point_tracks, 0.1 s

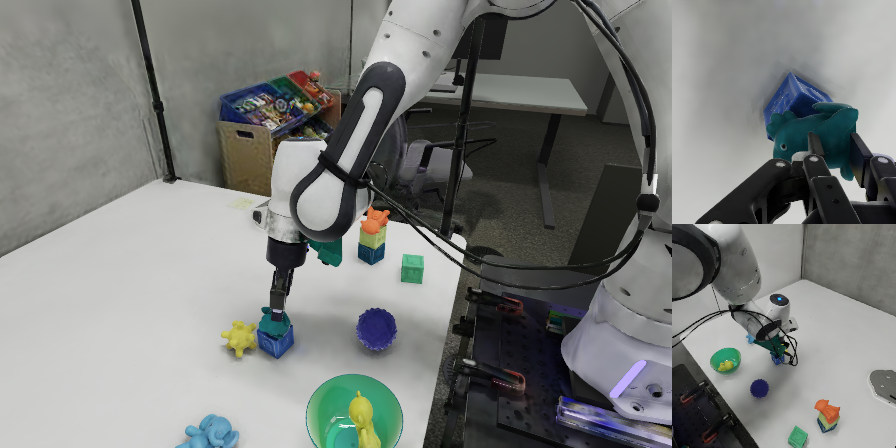R -114 174 766, -17 92 35, -3 35 -94, 25. Camera 642, 0 -86 -51
0: (285.9, 257.5, 0.724)
1: (280.3, 305.4, 0.787)
2: (276.5, 318.2, 0.745)

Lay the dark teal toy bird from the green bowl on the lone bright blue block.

0: (284.2, 257.0, 0.724)
1: (277.2, 308.6, 0.774)
2: (275.5, 314.2, 0.755)
